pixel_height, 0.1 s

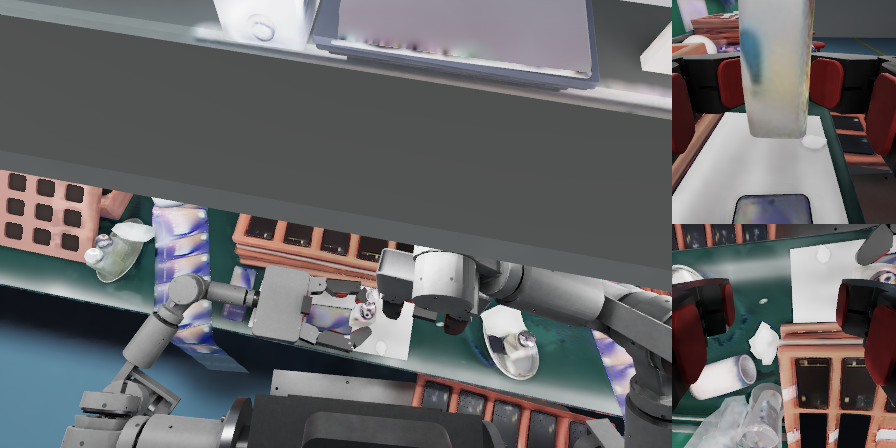R 200 883 179, 13 99 -4, -95 14 29, 106. L 105 1045 204, 98 14 -15, -16 5 -99, 16. Camera 1171, 1 91 41, 100 -2 0

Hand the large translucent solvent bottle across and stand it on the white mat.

R423317288 L366319123500497500491
